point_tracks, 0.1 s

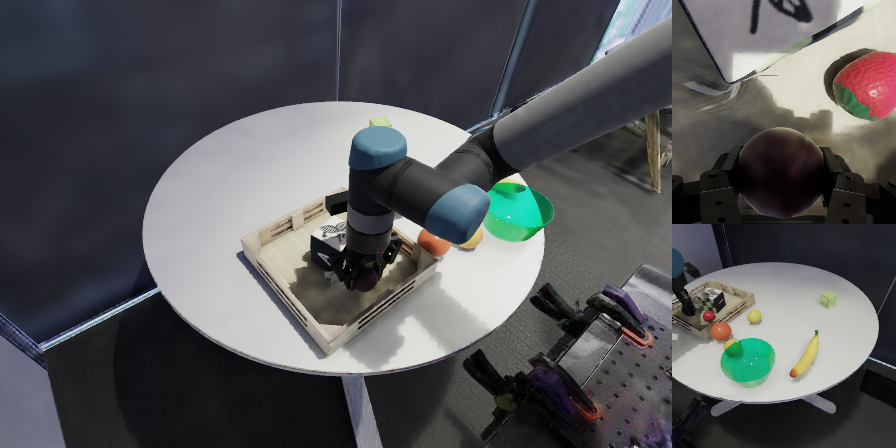R 52 102 686, -2 72 70, 91 -28 30, 45. Camera 606, 1 -71 -70
0: (368.3, 233.4, 0.602)
1: (347.9, 283.2, 0.676)
2: (378.5, 272.2, 0.696)

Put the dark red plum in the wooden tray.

0: (368.1, 241.0, 0.615)
1: (357.5, 285.6, 0.695)
2: (369.1, 281.3, 0.702)
